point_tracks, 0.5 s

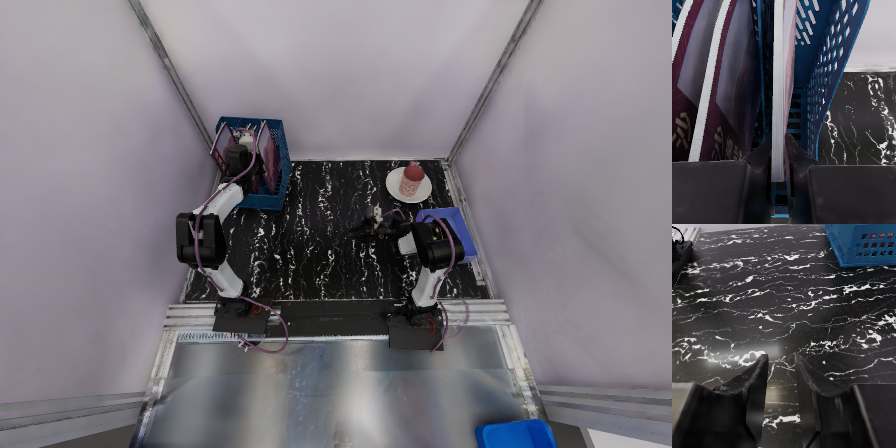R 56 35 986, -99 -7 8, 10 -84 53, 23. L -298 -247 1014, 5 -64 77, 100 1 -6, 6. Camera 975, 1 -50 -86
0: (382.4, 235.4, 0.976)
1: (350.3, 238.0, 0.974)
2: (351.1, 228.3, 0.997)
10: (250.9, 176.5, 0.922)
11: (263.5, 161.3, 1.013)
12: (257.1, 161.3, 1.015)

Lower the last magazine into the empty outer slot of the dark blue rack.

10: (251.2, 180.1, 0.937)
11: (263.2, 165.4, 1.030)
12: (258.4, 165.5, 1.032)
